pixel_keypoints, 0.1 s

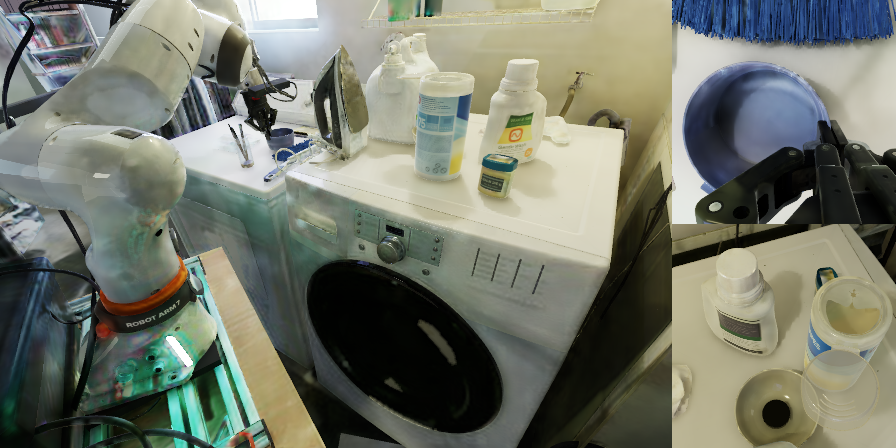R -241 -309 1159, 23 84 49, -68 50 -54, 4. Camera 361, -8 -82 -56

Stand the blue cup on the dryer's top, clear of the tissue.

R419319503432370503429372507
